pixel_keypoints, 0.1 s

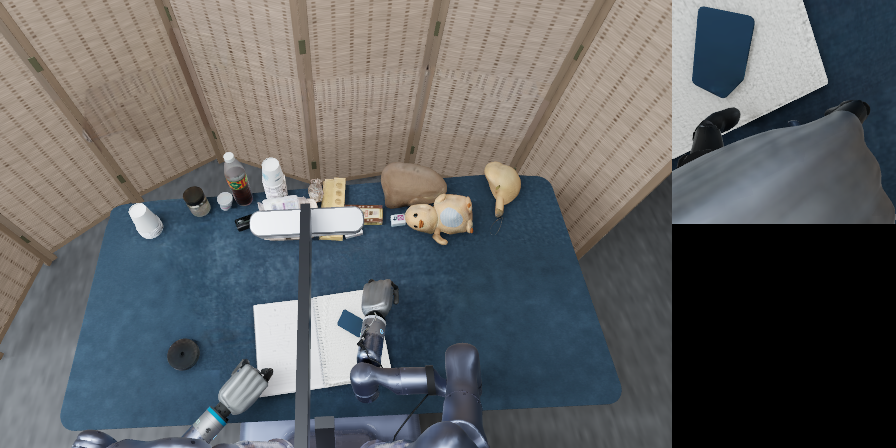R 120 225 1247, 8 34 94, 25 -92 31, 79, tips 17 70 136, 20 135 151, -9 77 98, -18 85 79, -40 99 85. L -210 409 1173, 10 6 99, 70 -71 -3, 39, tips -18 88 112, -3 123 140, 9 86 83, 29 82 79, 45 94 67. Camera 1269, -2 -50 -87

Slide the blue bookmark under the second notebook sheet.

R532604506531645500540599502 L407752500430717500412744500
